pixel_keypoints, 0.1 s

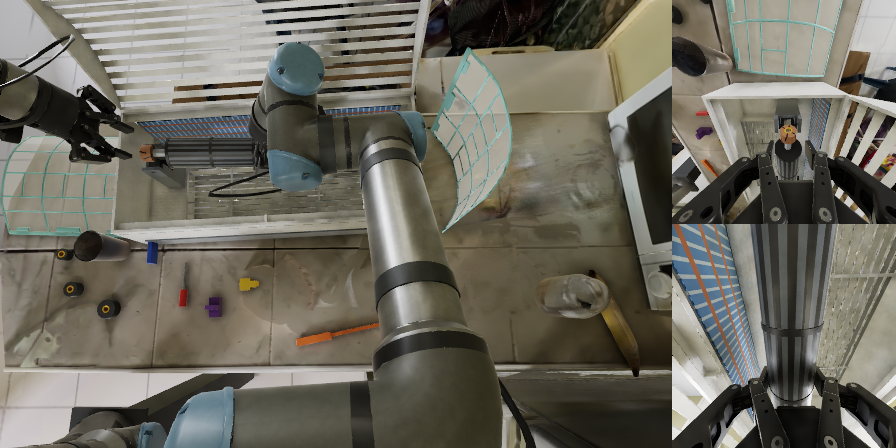R -164 -151 795, -35 22 91, 4 98 -22, 64. L -404 -157 720, 36 18 92, -5 -98 21, 50. Camera 852, -5 -21 -98

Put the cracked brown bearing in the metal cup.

R434356500424380495423409506 L239347536302364528300409530
